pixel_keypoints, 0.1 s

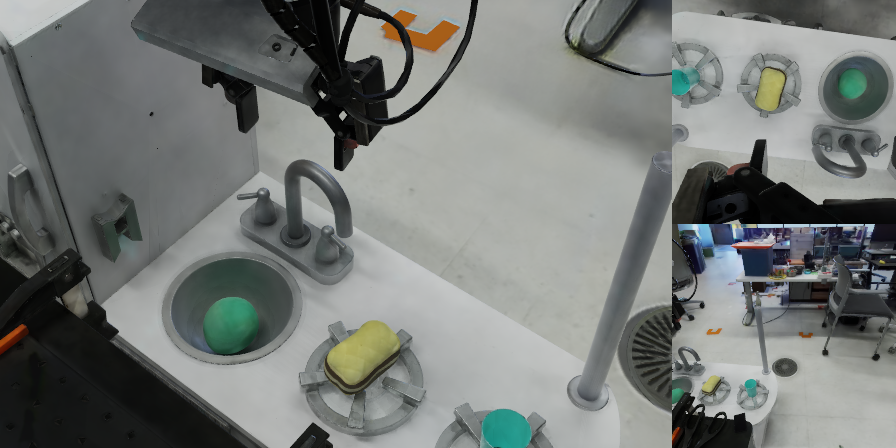R -33 -65 758, 0 67 74, -87 -37 33, 87. Camera 878, 0 -66 -75

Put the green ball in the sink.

R456206504517418504407351503
